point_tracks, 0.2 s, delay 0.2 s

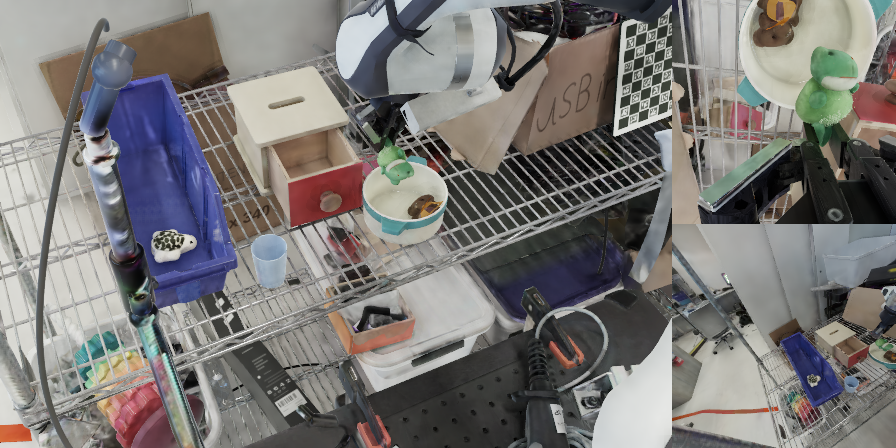R 69 -121 1130, -15 55 82, -82 39 -41, 18. Camera 856, 0 -69 -73
0: (402.1, 82.3, 1.031)
1: (393.9, 135.6, 1.138)
2: (373.2, 144.6, 1.122)

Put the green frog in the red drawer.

0: (355.4, 72.2, 0.975)
1: (349.2, 101.7, 1.093)
2: (336.8, 107.8, 1.089)
